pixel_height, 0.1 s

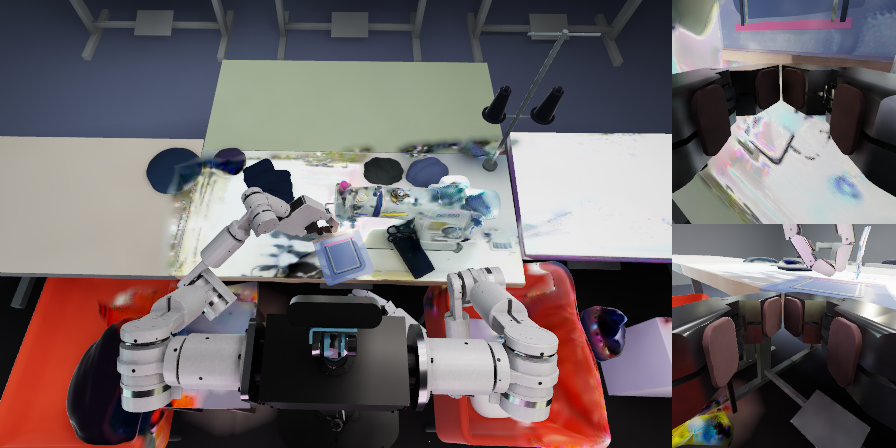R 45 1391 434, -70 10 71, 71 0 70, 17. L -25 1376 683, 51 84 18, -79 54 -28, 13. Camera 1393, -1 89 46, 100 1 0

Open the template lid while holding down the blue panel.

R351294002 L332230017500500500501
